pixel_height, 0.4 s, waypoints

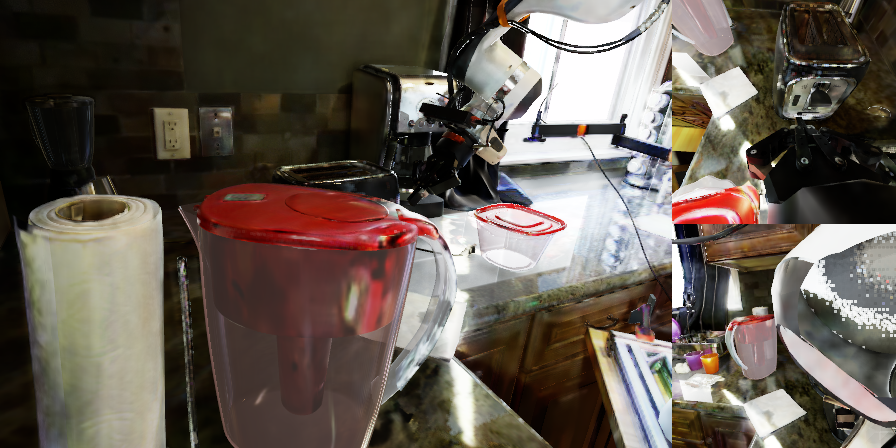R 176 276 871, -61 71 -36, -51 0 86, 0. Camera 392, 2 36 93, 100 -5 0

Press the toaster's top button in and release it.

R407199118500500500499
